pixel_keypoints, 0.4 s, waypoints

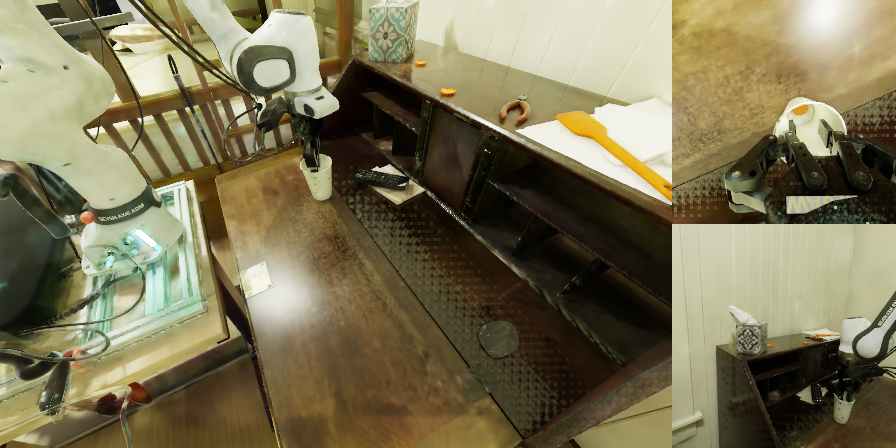R -57 -156 753, 9 70 71, 3 -72 70, 36. Camera 526, -8 -69 -72

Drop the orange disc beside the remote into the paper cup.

R469304406476383421477369417
